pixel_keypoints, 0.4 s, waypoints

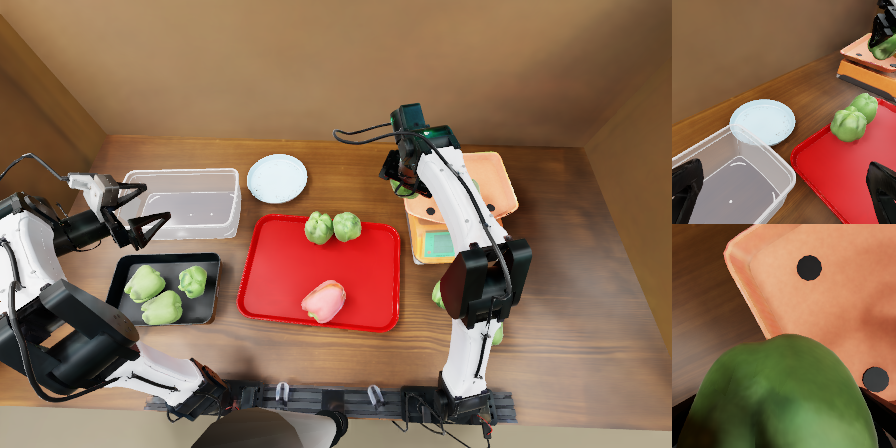R 175 -105 802, 13 11 98, 89 42 -17, 75. L -369 -43 658, 69 -44 57, 70 62 -37, 93. Camera 845, 0 -48 -88

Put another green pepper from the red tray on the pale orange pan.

R601377510586383509615414501 L250508500332495498303443502
